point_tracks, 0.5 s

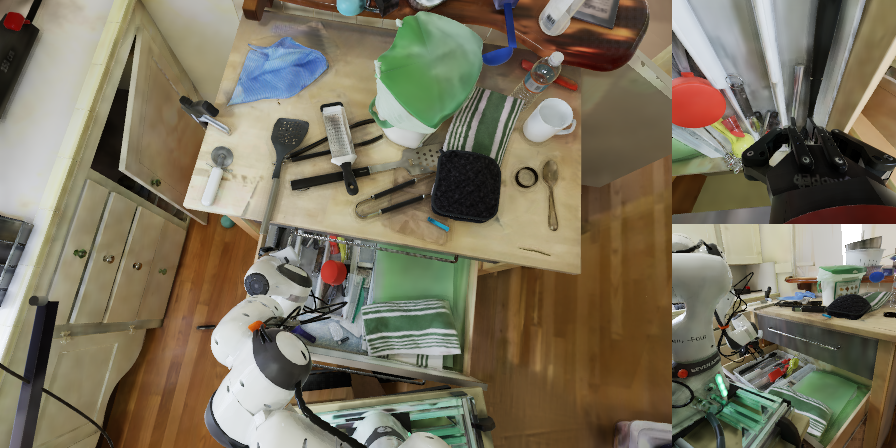R -187 96 1247, 5 -18 98, -95 -30 -1, 26. Camera 914, 0 -24 -97
0: (275.6, 260.8, 1.129)
1: (289.3, 253.1, 1.247)
2: (276.8, 249.1, 1.247)

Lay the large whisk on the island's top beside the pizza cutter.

0: (281.6, 253.2, 1.205)
1: (294.7, 245.9, 1.321)
2: (283.0, 241.9, 1.322)
